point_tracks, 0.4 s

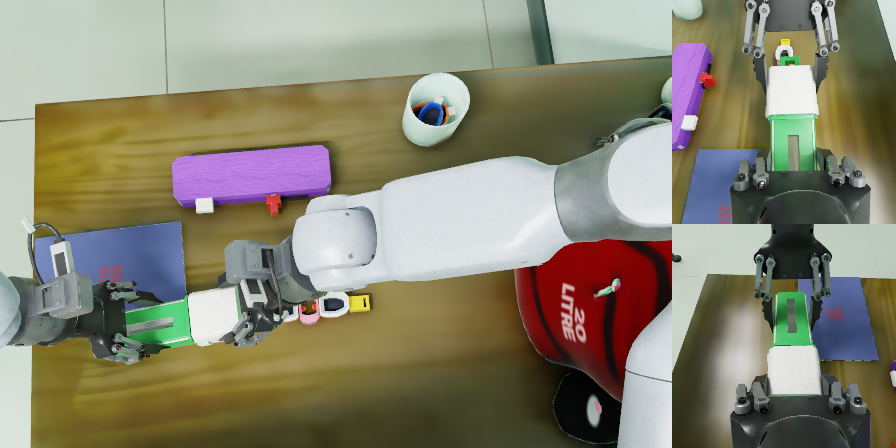R -149 117 1143, -53 32 79, -15 -95 28, 64. L -228 134 1155, 52 17 84, 15 95 -29, 56. Camera 1229, 0 -28 -96
0: (263.5, 290.6, 1.048)
1: (224.4, 346.4, 1.131)
2: (217.3, 283.2, 1.155)
10: (93.9, 318.4, 1.055)
11: (165.2, 354.5, 1.144)
12: (159.6, 297.8, 1.166)

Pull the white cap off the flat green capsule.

0: (277.4, 286.7, 1.046)
1: (235.7, 327.1, 1.135)
2: (232.0, 294.7, 1.147)
10: (92.9, 318.5, 1.055)
11: (162.5, 339.1, 1.151)
12: (159.8, 312.8, 1.161)
